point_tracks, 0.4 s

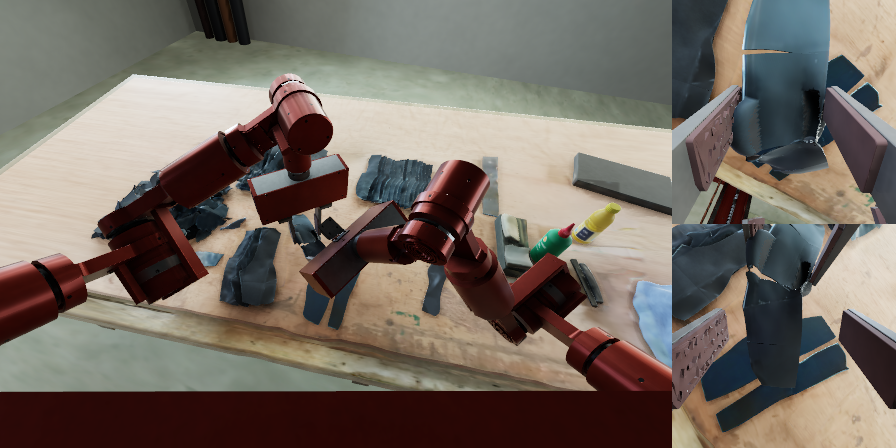R -19 47 560, -35 9 93, 71 -62 33, 68. L -63 18 612, -2 60 80, 91 -33 26, 47. Base. Head 0 52. Camera 616, 0 -63 -78
0: (350.8, 247.2, 0.448)
1: (309.3, 263.6, 0.546)
2: (342.2, 234.1, 0.575)
10: (301.3, 193.7, 0.516)
11: (320.6, 227.5, 0.620)
12: (290.8, 238.1, 0.603)
base: (0.000, 0.000, 0.000)
head: (0.000, 0.901)

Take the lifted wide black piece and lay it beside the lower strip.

0: (341.4, 252.5, 0.470)
1: (303.8, 266.9, 0.569)
2: (336.6, 239.1, 0.597)
10: (301.3, 193.8, 0.516)
11: (318.2, 228.3, 0.619)
12: (293.3, 237.3, 0.604)
head: (0.000, 0.899)
